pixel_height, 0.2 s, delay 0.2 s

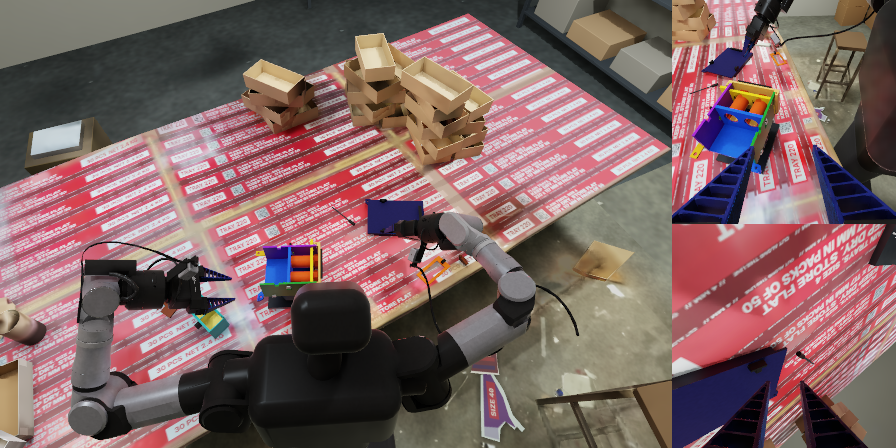R 154 1126 705, -60 74 30, -80 -58 -17, 31. L -290 900 404, 84 48 24, 29 -3 -96, 58. Camera 1220, -2 83 55, 100 3 0

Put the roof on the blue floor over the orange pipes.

R400227088510511480499 L230289320500500500501
